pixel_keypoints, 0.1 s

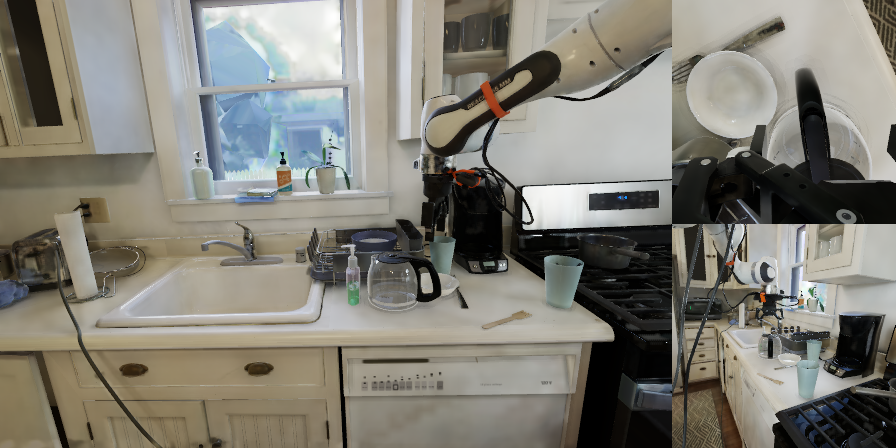R 265 33 869, 6 96 27, -56 26 -79, 88. Camera 453, -4 -97 -23

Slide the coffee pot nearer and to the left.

R585450535589508531579524527
